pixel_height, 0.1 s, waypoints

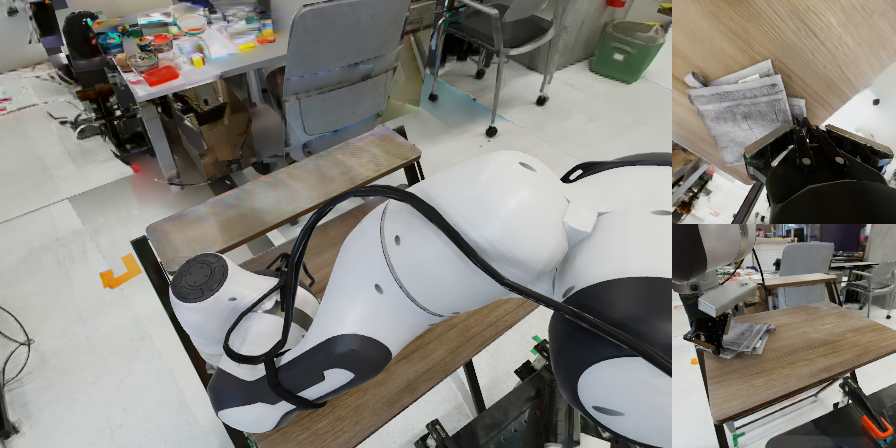R -157 751 337, 1 100 10, -26 10 -96, 9. Camera 775, 0 73 68, 100 0 0

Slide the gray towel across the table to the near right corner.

R267402027506500495491
